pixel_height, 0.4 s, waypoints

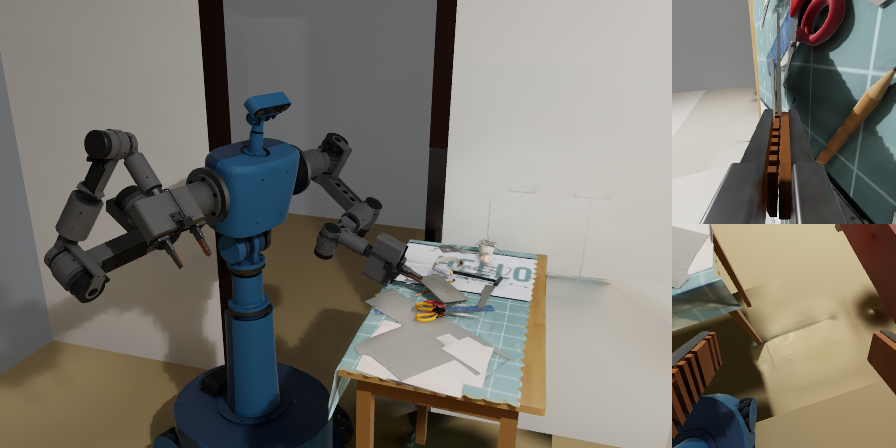R -307 511 1199, 54 75 -38, -61 3 -79, 68. L 232 736 1571, 85 35 -40, -31 94 15, 0. Base. Camera 790, 0 34 94, 100 0 0

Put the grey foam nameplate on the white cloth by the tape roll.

R193256279 L417266077490500479499 B500500500
